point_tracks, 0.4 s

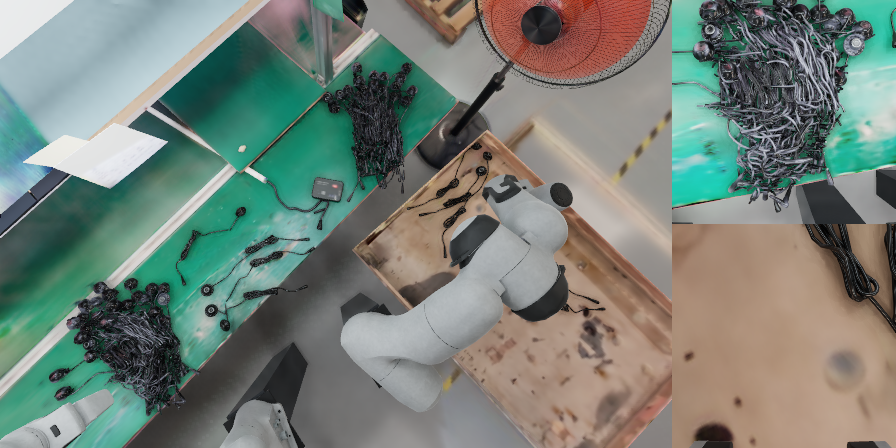R 595 -33 1136, -1 16 99, -27 -95 15, 47. L -564 431 732, 0 11 99, 81 -59 7, 78. Camera 1246, 0 -16 -99
0: (525.6, 207.4, 1.018)
1: (508.6, 223.5, 1.131)
2: (502.1, 205.5, 1.141)
10: (38.3, 444.5, 0.613)
11: (105.2, 400.9, 0.735)
12: (68.1, 428.2, 0.729)

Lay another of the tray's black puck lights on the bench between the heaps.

0: (506.4, 192.6, 1.015)
1: (492.4, 210.1, 1.129)
2: (484.4, 192.3, 1.139)
10: (38.5, 444.5, 0.613)
11: (105.3, 400.9, 0.736)
12: (68.1, 428.1, 0.729)
